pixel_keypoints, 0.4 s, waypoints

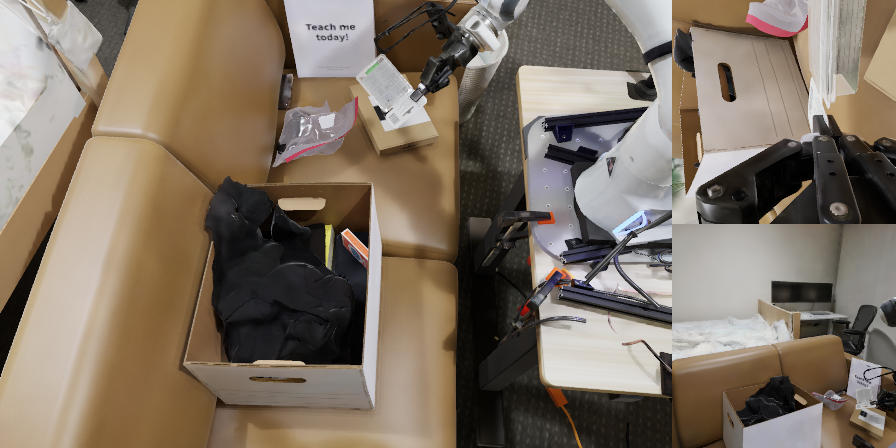R 188 -298 1264, -68 72 18, 38 13 92, 3. Camera 1198, 0 -46 -89

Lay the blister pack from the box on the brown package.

R617289551574329555575334548
